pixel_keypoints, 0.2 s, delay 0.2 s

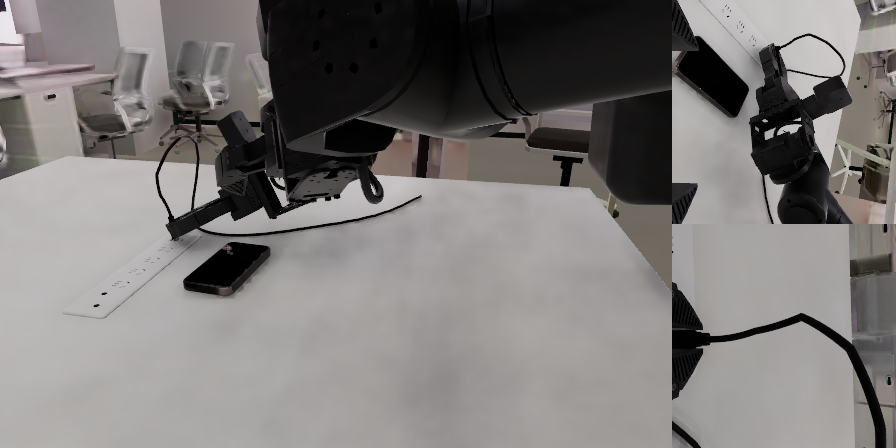R -273 5 900, -86 36 35, 22 -35 91, 15. L -56 -47 593, -23 19 95, 96 -9 25, 99. Camera 362, 0 -93 -37

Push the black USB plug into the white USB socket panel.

R398458497340501505346496489 L469386500503432501397444499
